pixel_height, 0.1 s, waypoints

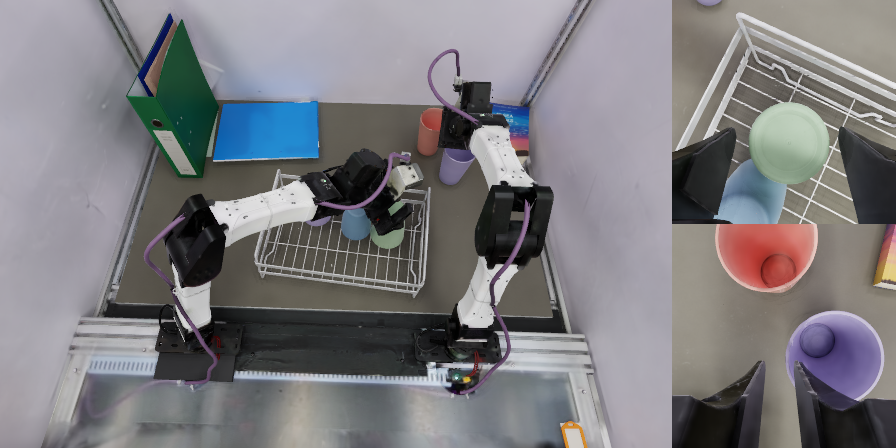R 288 810 679, -2 75 67, 100 8 -6, 25. L 134 796 467, 77 58 26, 31 1 -95, 85. Camera 970, 0 88 47, 100 0 0

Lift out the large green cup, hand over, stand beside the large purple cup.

R446142161500500499501 L395213151497499501501
